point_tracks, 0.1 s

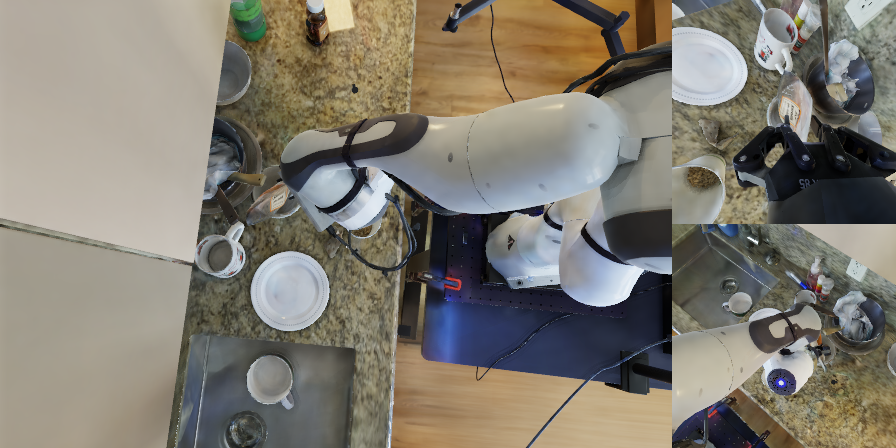R -106 -81 898, -61 14 78, -53 -81 -27, 42. Camera 1181, 0 -16 -99
0: (319.4, 174.4, 0.805)
1: (295.8, 198.8, 0.907)
2: (280.0, 175.4, 0.890)

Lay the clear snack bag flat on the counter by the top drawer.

0: (312.8, 173.7, 0.814)
1: (289.9, 197.4, 0.916)
2: (274.2, 174.1, 0.899)
